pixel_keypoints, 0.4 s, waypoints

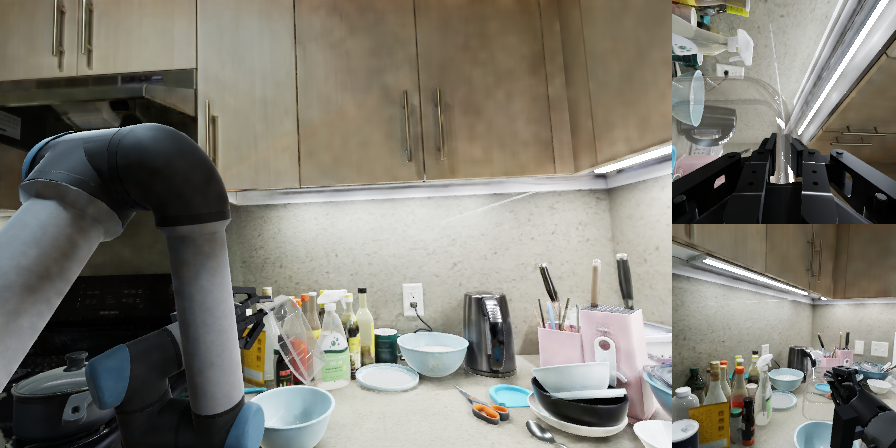R -145 167 677, 64 -19 74, -28 -96 -1, 8. Camera 395, -4 -100 8

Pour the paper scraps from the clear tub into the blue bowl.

R448581615491602577493589583
